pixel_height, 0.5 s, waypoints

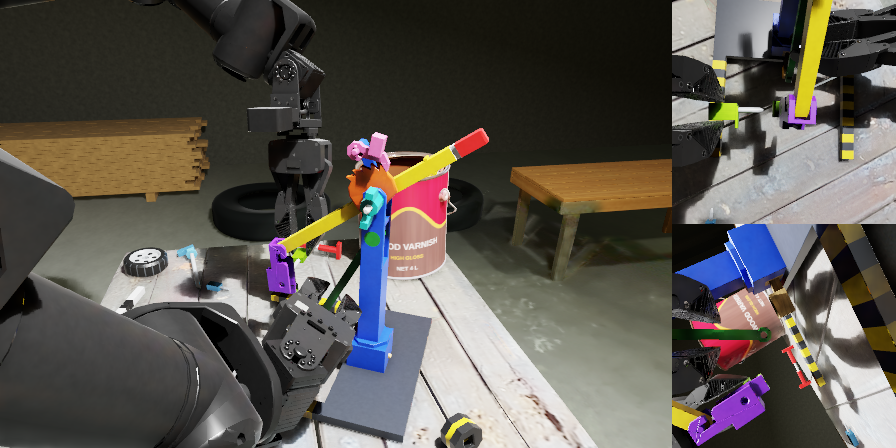R 0 357 561, 20 22 96, -84 -46 28, 23. L -50 344 670, 0 97 -24, -96 7 28, 17. Camera 467, 0 41 91, 100 0 0

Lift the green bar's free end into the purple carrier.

R335294109500501501477 L302248123500500500483
